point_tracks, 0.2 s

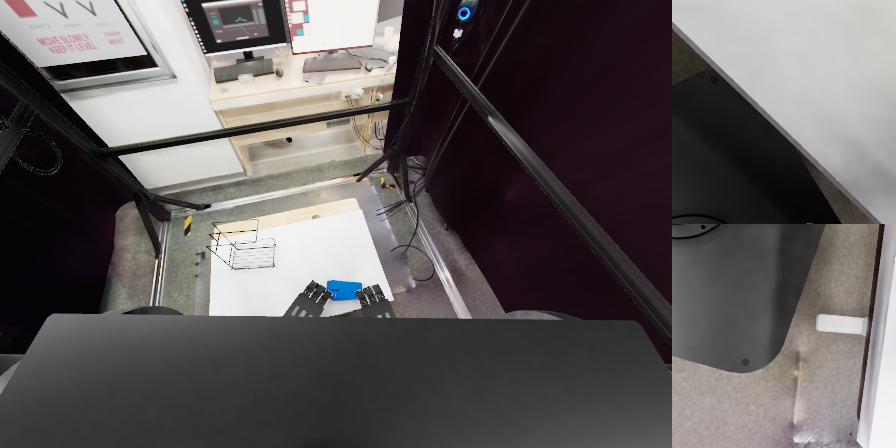R 122 394 919, -79 10 61, 51 -46 73, 105, tips -32 88 165, 36 199 218, 31 225 193, 32 245 163. L -81 388 925, 83 32 47, 23 56 -80, 108, tips -30 -94 162, 33 -208 205, 29 -233 180, 26 -251 149. Base. Camera 1047, -1 -51 -86
0: (394.5, 327.2, 0.846)
1: (359.6, 334.7, 0.873)
2: (372.4, 310.6, 0.965)
3: (-0.032, 0.088, 0.165)
4: (0.036, 0.199, 0.218)
5: (0.031, 0.225, 0.193)
6: (0.032, 0.245, 0.163)
10: (288.6, 315.9, 0.869)
11: (318.6, 334.8, 0.874)
12: (313.4, 306.5, 0.976)
13: (-0.030, -0.094, 0.162)
14: (0.033, -0.208, 0.205)
15: (0.029, -0.233, 0.180)
16: (0.026, -0.251, 0.149)
base: (0.000, 0.000, 0.000)

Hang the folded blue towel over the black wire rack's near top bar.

0: (394.4, 327.5, 0.848)
1: (359.6, 334.9, 0.876)
2: (372.4, 310.9, 0.967)
4: (0.037, 0.199, 0.218)
6: (0.033, 0.245, 0.163)
10: (288.6, 316.1, 0.871)
11: (318.6, 334.8, 0.876)
12: (313.4, 306.7, 0.978)
14: (0.033, -0.207, 0.205)
15: (0.028, -0.233, 0.180)
16: (0.027, -0.252, 0.149)
